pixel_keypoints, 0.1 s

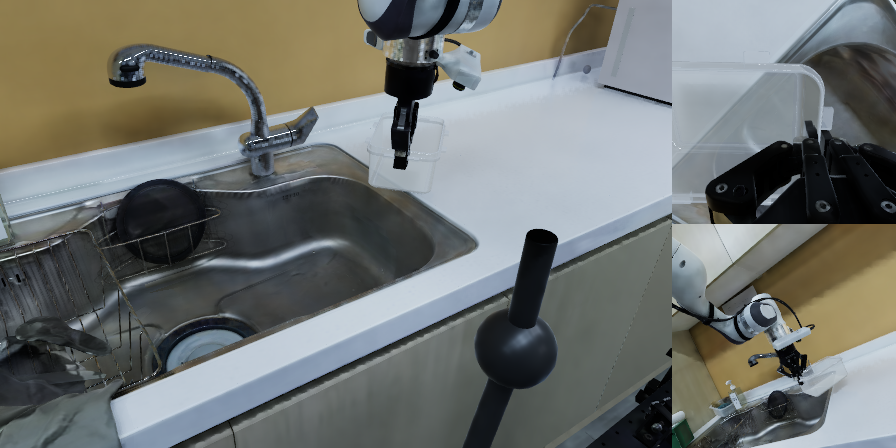R 108 -106 870, -3 84 54, -24 51 -82, 7. Camera 759, 0 -85 -53

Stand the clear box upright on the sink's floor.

R526307465528411465523419474
